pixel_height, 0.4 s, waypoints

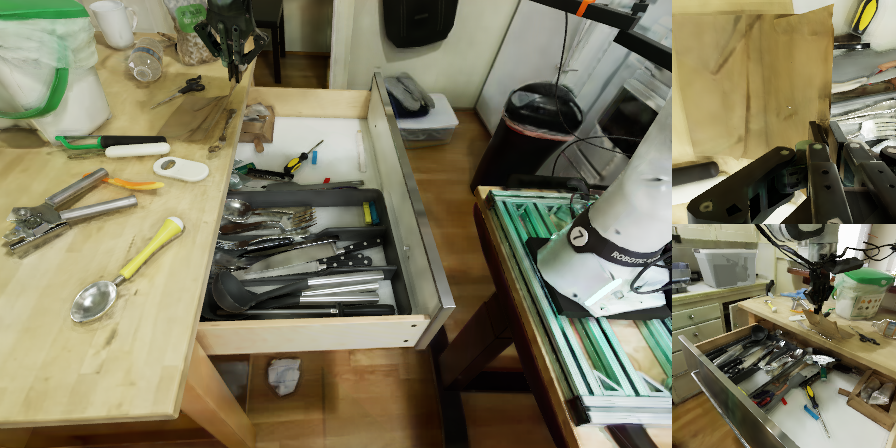R -178 314 644, -11 99 1, 99 11 -12, 9. Camera 425, 4 76 65, 100 -6 0

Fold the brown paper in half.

R235076109500501499492
